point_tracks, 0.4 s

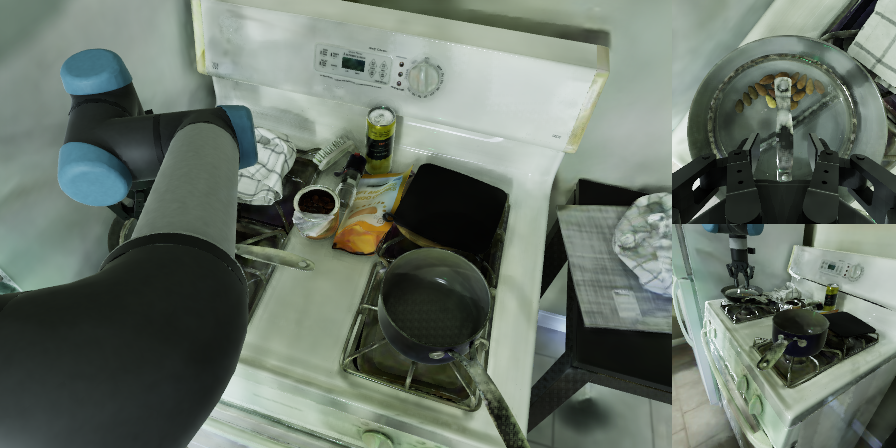R -294 -13 840, 1 60 80, 92 -32 23, 44. Camera 778, 0 -60 -80
0: (138.6, 167.0, 0.744)
1: (142.5, 222.2, 0.833)
2: (180.3, 210.4, 0.848)

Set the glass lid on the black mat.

0: (139.1, 166.6, 0.744)
1: (155.2, 218.1, 0.837)
2: (168.7, 213.7, 0.843)
